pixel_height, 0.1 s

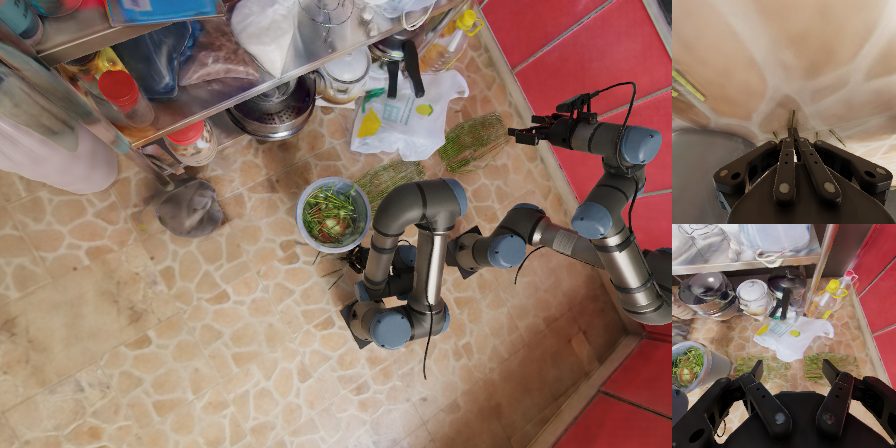R 740 822 366, -25 86 45, 88 1 47, 88. L 374 1389 -18, -56 82 -5, 8 0 -100, 2. Camera 1404, 24 97 9, 97 -24 0

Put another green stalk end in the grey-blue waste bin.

L345258018500500500499
